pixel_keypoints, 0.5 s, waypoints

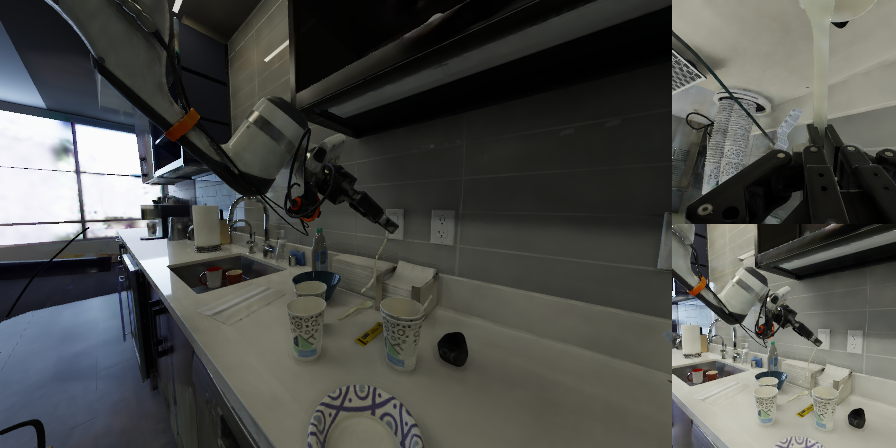R 110 6 431, 77 62 -15, 13 8 99, 9. Camera 340, 0 -100 -10

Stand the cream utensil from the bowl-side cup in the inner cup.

R524503494577545508575542488
